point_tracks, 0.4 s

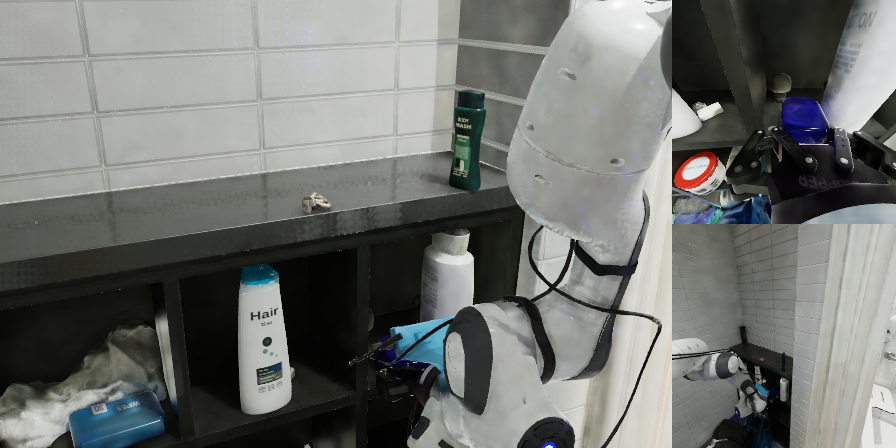R 108 214 913, -29 -3 96, 95 -12 29, 69. Camera 545, -1 -93 -36
0: (443.0, 387.3, 0.798)
1: (379.4, 369.9, 0.900)
2: (432.8, 359.1, 0.926)

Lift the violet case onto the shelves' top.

0: (464.6, 395.7, 0.742)
1: (406.5, 373.6, 0.849)
2: (437.5, 367.1, 0.863)
